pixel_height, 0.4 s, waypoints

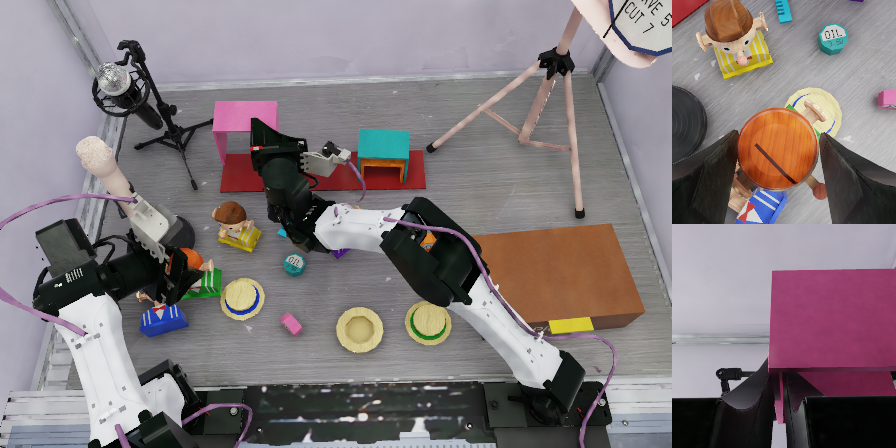R -174 769 643, -11 -5 99, -6 100 4, 5. L -277 785 373, 56 51 65, 75 0 -66, 56. Camera 957, -3 87 49, 100 4 0

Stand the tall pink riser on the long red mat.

R249133165500502500495 L186262172500500500460
